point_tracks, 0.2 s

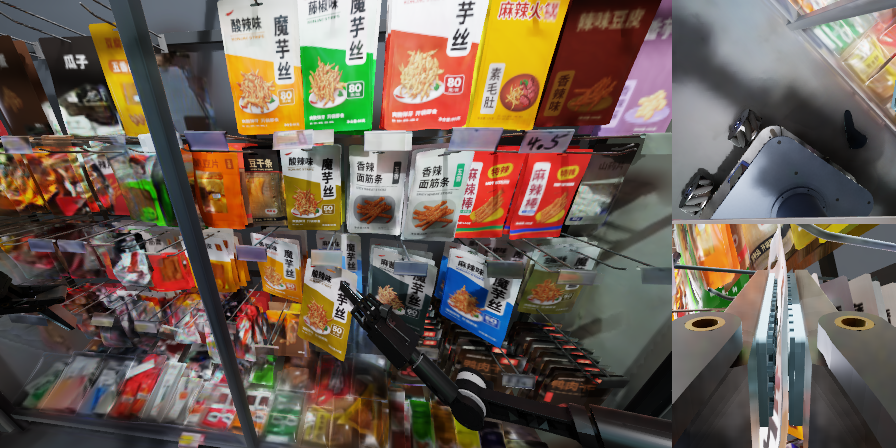R 30 174 572, -68 -60 41, 58 -10 81, 3. L -490 194 345, 2 77 63, 77 -41 49, 84. Base. Camera 503, -1 -93 -38
0: (381.3, 323.8, 0.523)
1: (344.6, 289.9, 0.563)
2: (349.3, 286.9, 0.582)
10: (-52.3, 304.0, 0.269)
11: (78.0, 323.0, 0.371)
12: (-16.3, 367.5, 0.320)
base: (0.000, 0.000, 0.000)

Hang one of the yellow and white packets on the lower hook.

0: (380.7, 317.0, 0.522)
1: (344.1, 283.3, 0.561)
2: (348.3, 280.7, 0.579)
10: (-52.6, 303.9, 0.269)
11: (77.9, 322.9, 0.370)
12: (-16.5, 367.4, 0.320)
base: (0.000, 0.000, 0.001)
